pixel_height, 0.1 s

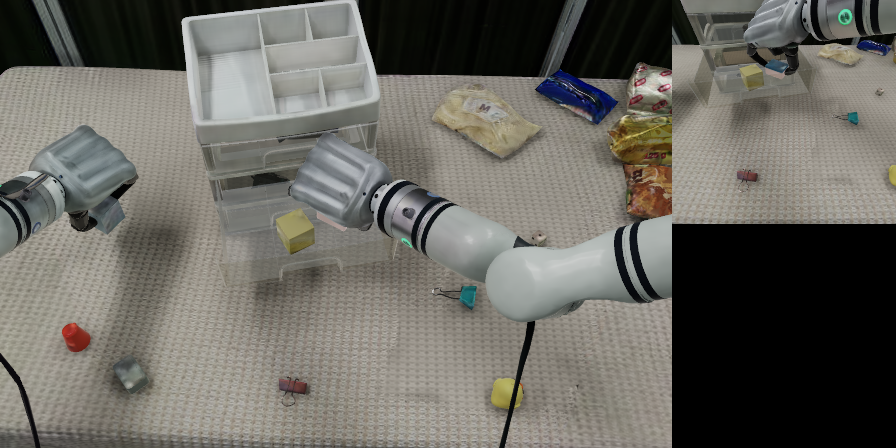R 5 622 456, -5 99 10, -88 -10 46, 39, tips -24 99 116, -41 132 138, -36 84 80, -50 86 65, -64 81 48. L -293 639 467, -12 99 7, 48 0 88, 30, tips -4 96 117, 16 123 145, 18 85 84, 34 85 74, 52 85 66. Camera 712, 1 82 57, 100 -1 0

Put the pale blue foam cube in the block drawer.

R337211090500500500518t500500500i500501500 L104210078502499500494t500500500
